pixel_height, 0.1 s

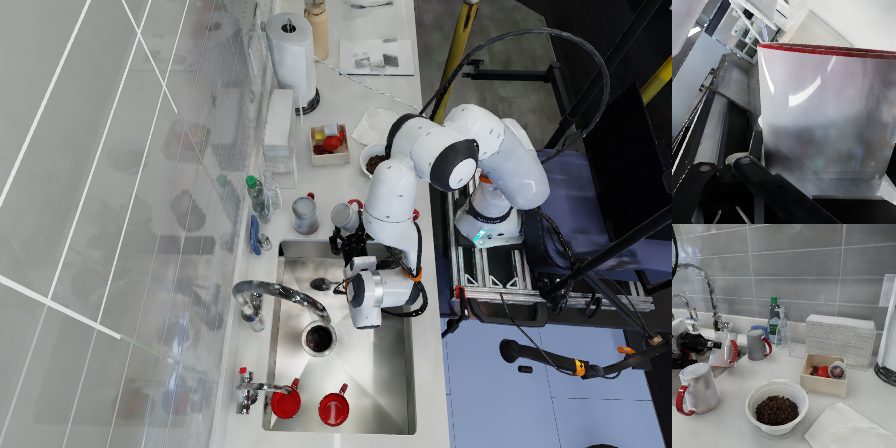R 42 1158 614, -14 3 99, -81 57 -13, 80. Camera 1262, 0 89 45, 100 0 0

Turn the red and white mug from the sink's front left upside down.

R353214116494504560460
